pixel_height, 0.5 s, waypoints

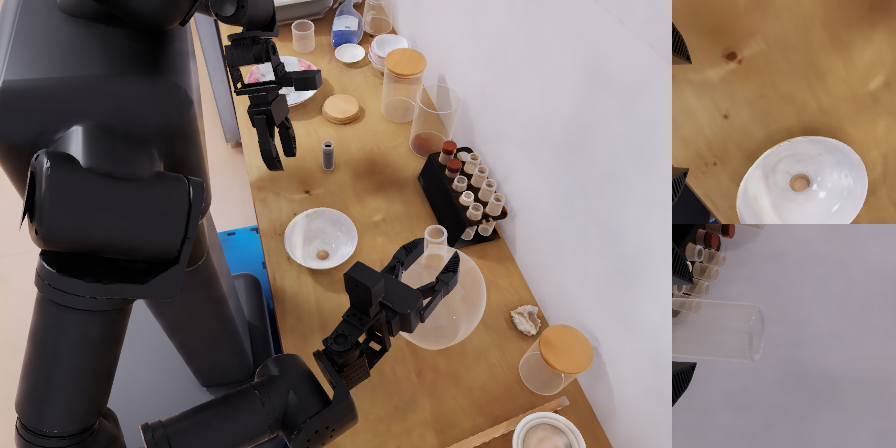R 167 699 436, 65 0 76, 74 -24 -63, 52. L -112 820 737, 21 89 -40, -29 -34 -90, 68. Camera 935, 0 82 58, 100 0 0

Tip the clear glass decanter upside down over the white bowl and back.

R463268237512509513459 L284163115500500500499
